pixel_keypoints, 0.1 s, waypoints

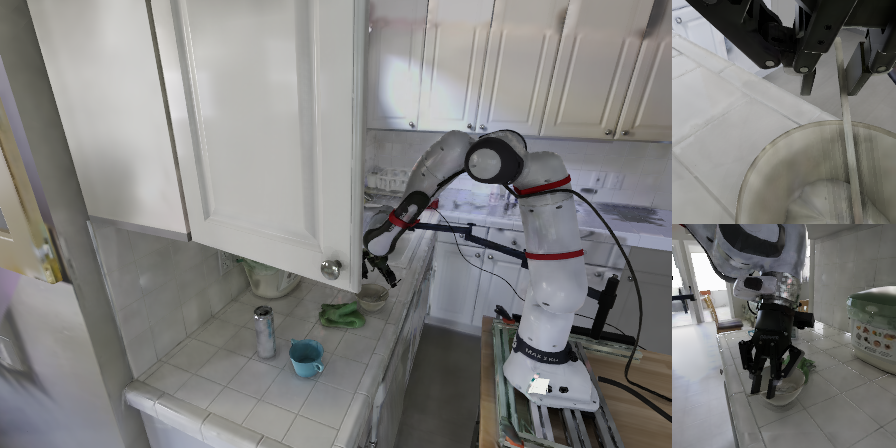R 206 217 1266, 45 76 47, 32 36 -88, 30. Camera 956, 0 -93 -37

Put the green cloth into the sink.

R535536469545566474552578465
